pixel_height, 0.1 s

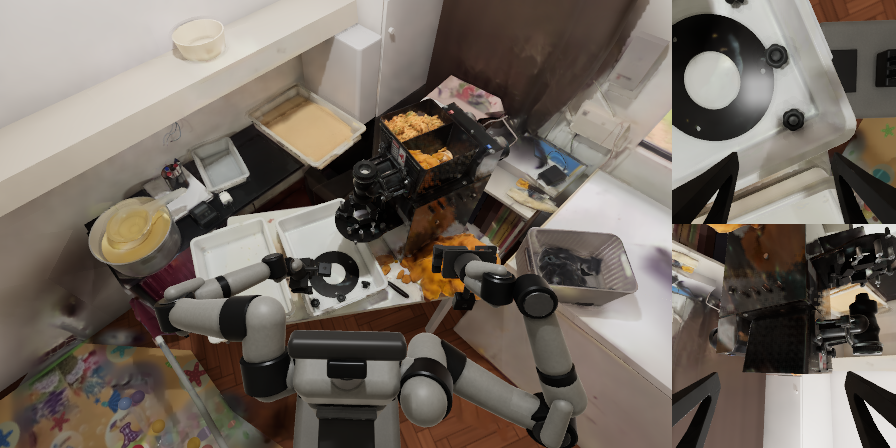R 270 763 417, 5 63 77, -100 2 5, 89. L -114 1150 505, 32 95 -2, -6 0 -100, 67. Camera 1324, -2 84 54, 100 2 0

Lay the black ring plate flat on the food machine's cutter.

L316286153499501494501
